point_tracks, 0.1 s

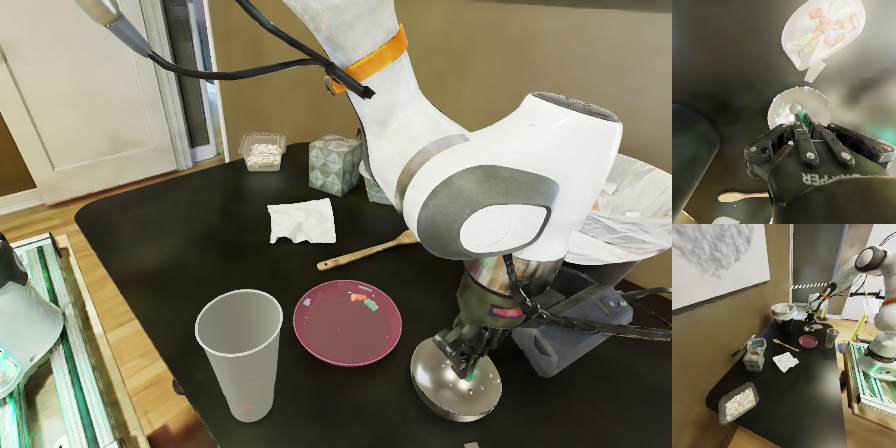R 172 189 474, -5 83 56, -87 23 -43, 11. Camera 497, 5 -83 -56
0: (490.6, 302.3, 0.407)
1: (472.0, 360.5, 0.481)
2: (455.4, 369.8, 0.468)

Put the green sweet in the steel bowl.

0: (490.7, 302.1, 0.407)
1: (470.0, 361.5, 0.479)
2: (457.7, 368.3, 0.469)
